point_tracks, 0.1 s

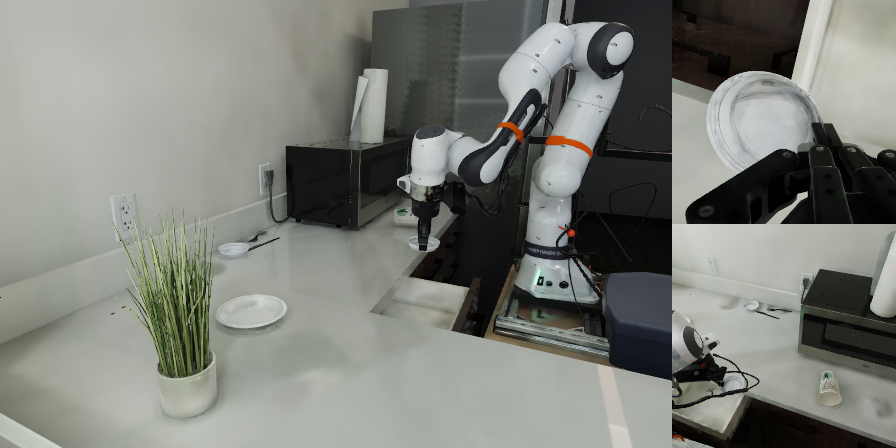R 249 63 1184, 7 83 56, -23 56 -80, 4. Camera 447, 0 -96 -27
0: (425.5, 210.5, 1.116)
1: (423.4, 243.4, 1.193)
2: (422.9, 248.5, 1.174)

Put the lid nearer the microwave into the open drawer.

0: (432.2, 220.9, 1.031)
1: (430.1, 257.0, 1.104)
2: (429.7, 261.6, 1.088)
